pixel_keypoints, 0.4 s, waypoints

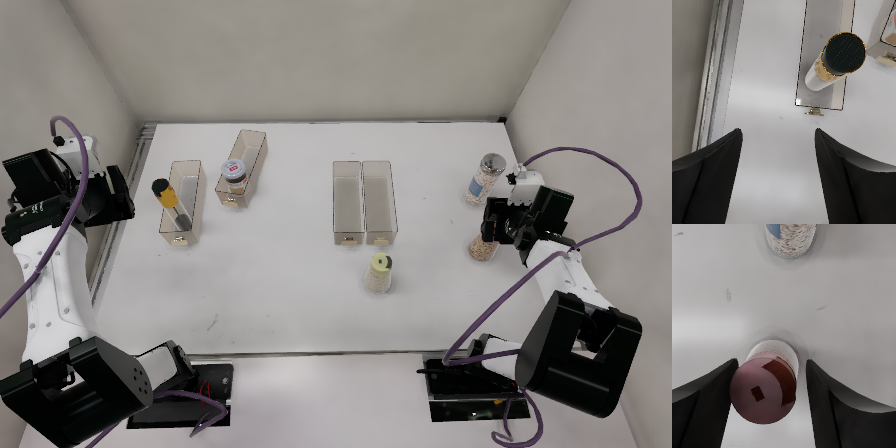R 377 5 879, -2 -31 95, 100 0 2, 59. L -445 -35 744, -16 -29 94, 98 -17 11, 64. Camera 849, 1 -52 -85

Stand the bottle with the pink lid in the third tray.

R681533506647507506667507506 L251501500303469501256480500
